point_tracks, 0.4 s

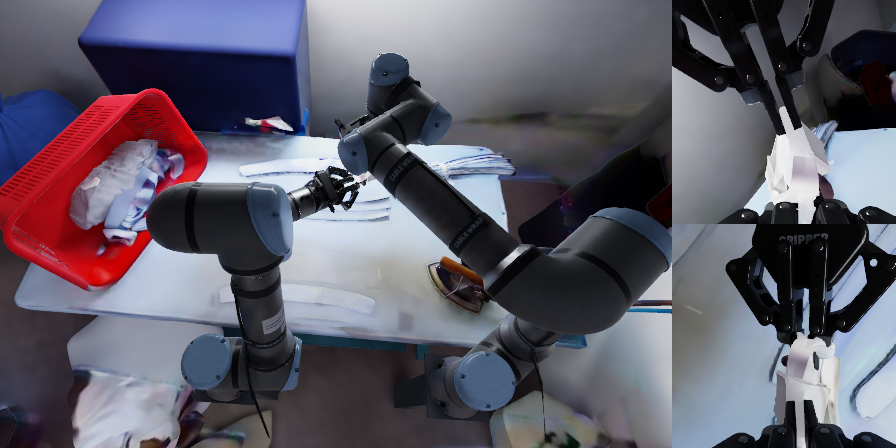R 99 -157 973, -2 47 88, -52 -76 39, 9. L 70 -125 1014, 84 -37 41, 44 90 -8, 11. Camera 1072, 2 -47 -88
0: (377.9, 135.4, 0.867)
1: (375.6, 169.6, 0.967)
2: (369.7, 162.2, 0.978)
10: (324.6, 193.8, 0.965)
11: (363.3, 184.3, 1.012)
12: (358.4, 174.5, 1.015)

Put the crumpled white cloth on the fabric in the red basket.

0: (377.9, 135.3, 0.867)
1: (375.0, 168.8, 0.968)
2: (370.2, 162.8, 0.977)
10: (324.8, 194.0, 0.965)
11: (362.5, 182.7, 1.013)
12: (359.4, 176.4, 1.014)
